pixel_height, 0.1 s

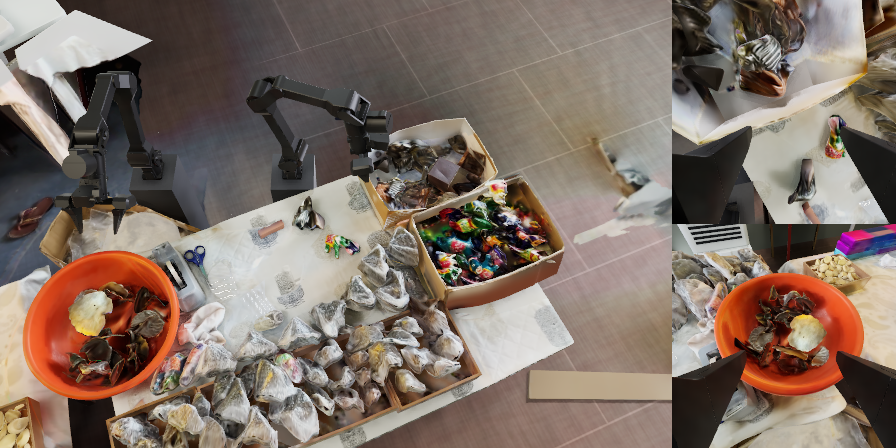R -618 1281 647, -3 64 -77, -100 -1 2, 85. L 79 1388 897, 22 93 -28, 0 -29 -96, 82. Camera 1558, 0 89 46, 100 1 0

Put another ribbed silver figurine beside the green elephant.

R098229278500500500500 L371167172502496500501
